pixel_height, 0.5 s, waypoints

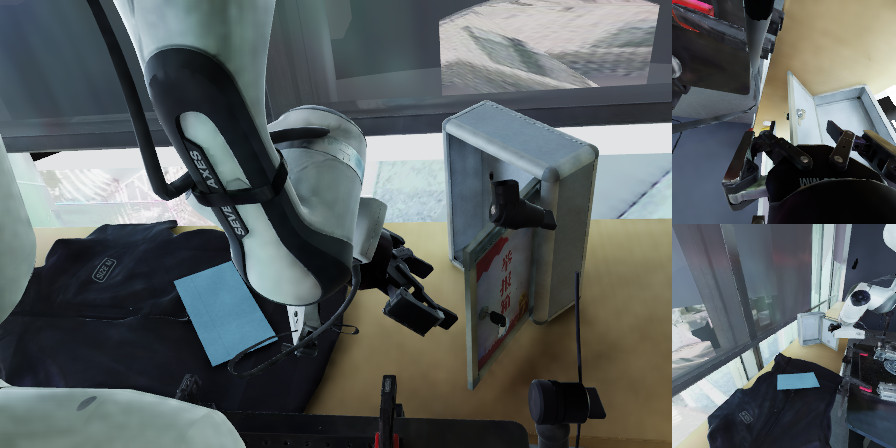R 52 548 561, 67 73 14, -19 -1 98, 88. Camera 739, -8 60 80, 99 14 0

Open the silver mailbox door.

R451269190499500500500
